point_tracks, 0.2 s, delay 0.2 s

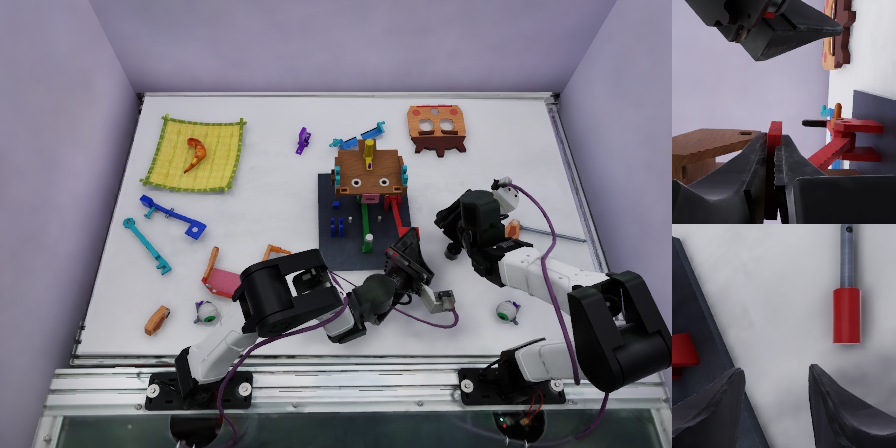R 248 -14 1029, 3 -43 90, 76 60 27, 34. L 161 25 962, 66 -66 36, 3 50 87, 7. Camera 954, 1 -49 -87
0: (459.4, 243.1, 0.921)
1: (439.3, 210.3, 1.022)
2: (456.2, 225.0, 1.037)
10: (377.5, 277.0, 0.919)
11: (413.0, 239.3, 0.974)
12: (414.6, 233.2, 0.951)

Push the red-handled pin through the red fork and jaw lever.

0: (456.0, 242.2, 0.925)
1: (445.3, 214.8, 1.034)
2: (467.0, 226.1, 1.031)
10: (377.5, 277.0, 0.919)
11: (413.2, 238.5, 0.971)
12: (414.4, 233.9, 0.954)
